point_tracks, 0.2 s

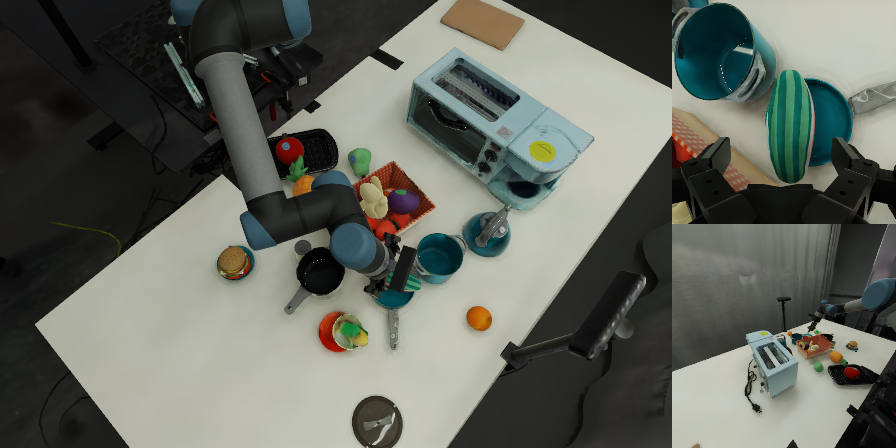R 126 106 1006, 35 24 91, -35 93 -11, 82. Camera 1066, 0 -45 -89
0: (376.2, 260.9, 0.897)
1: (397.0, 248.9, 1.012)
2: (382.3, 290.1, 1.000)

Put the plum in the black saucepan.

0: (376.0, 259.1, 0.884)
1: (397.2, 247.4, 0.999)
2: (382.3, 289.2, 0.987)
